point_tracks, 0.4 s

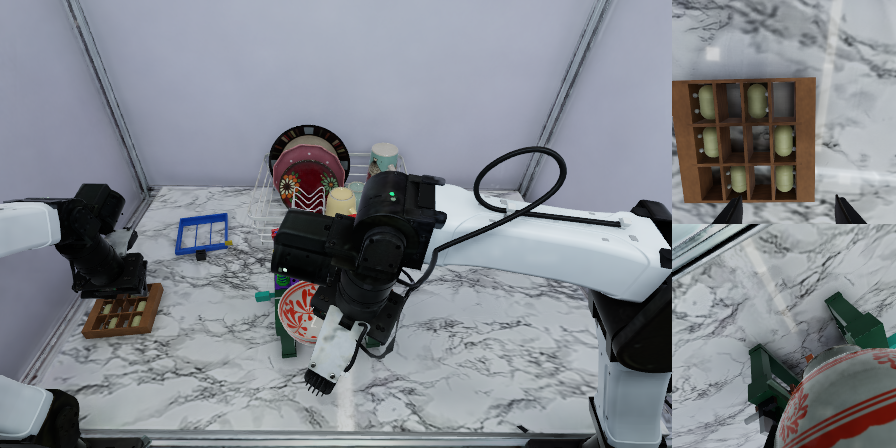R 19 142 519, -10 56 82, -88 -43 19, 7. L -402 132 709, -5 57 82, 99 -7 11, 54. Camera 652, 2 -77 -64
0: (363.1, 289.2, 0.421)
1: (358.0, 328.6, 0.517)
2: (341.2, 319.6, 0.522)
10: (98.4, 261.5, 0.611)
11: (148.3, 290.3, 0.712)
12: (107.9, 293.6, 0.705)

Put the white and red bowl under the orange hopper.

0: (373.5, 325.4, 0.436)
1: (373.2, 355.9, 0.533)
2: (363.3, 345.8, 0.541)
10: (98.5, 261.6, 0.610)
11: (148.5, 290.3, 0.713)
12: (107.8, 293.6, 0.705)
